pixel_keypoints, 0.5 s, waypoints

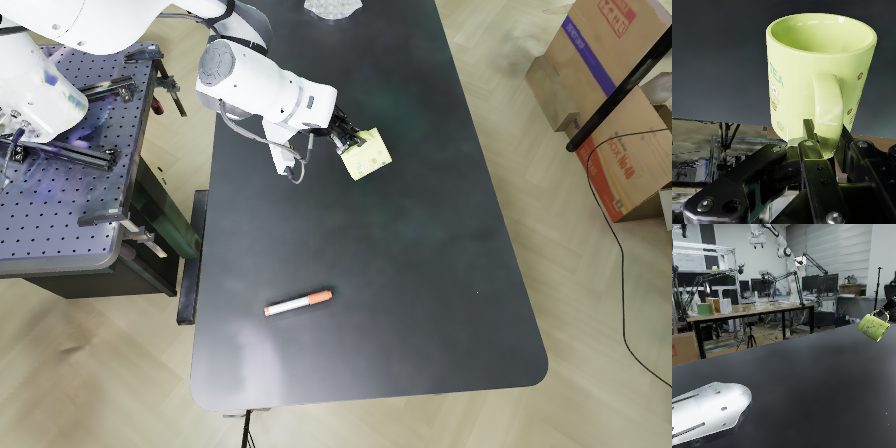R 46 -182 798, 64 15 75, -31 -84 43, 18. Camera 768, 2 -46 -89

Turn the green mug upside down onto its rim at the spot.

R493355503535382499532371490
